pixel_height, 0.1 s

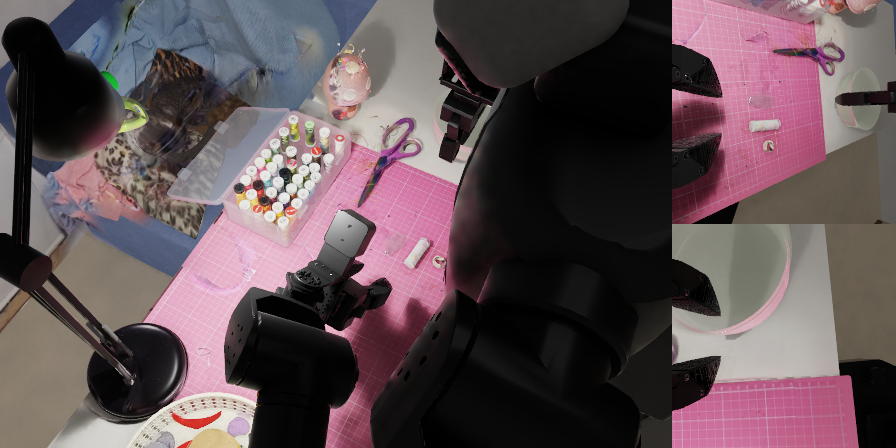R 219 935 721, 4 100 7, -53 8 -84, 41. L 52 872 434, 43 70 57, 80 0 -60, 35. Camera 964, 0 86 51, 100 0 0

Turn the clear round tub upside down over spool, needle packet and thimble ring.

R456149028500500499501 L356301116499495500502
